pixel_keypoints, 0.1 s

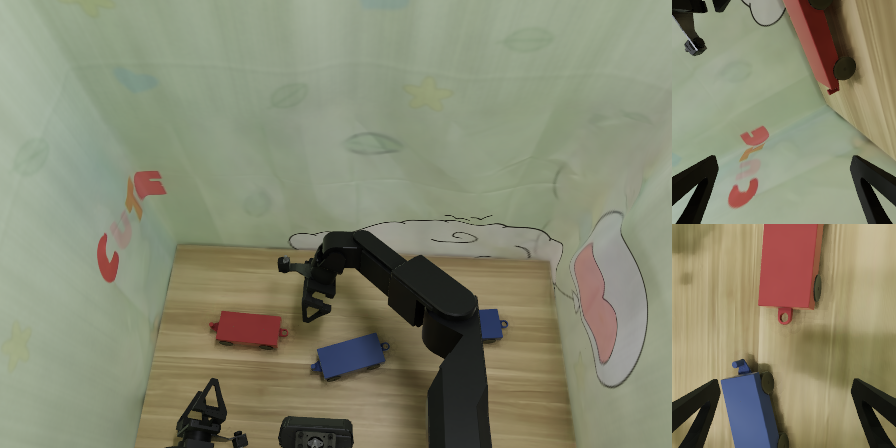R -64 184 1260, -38 75 54, 0 -58 81, 99. L -276 356 1155, 6 -81 58, -46 50 74, 99. Camera 1319, -1 -47 -88

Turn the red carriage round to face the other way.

R471572492454653501459596497 L360838495362760495383740498
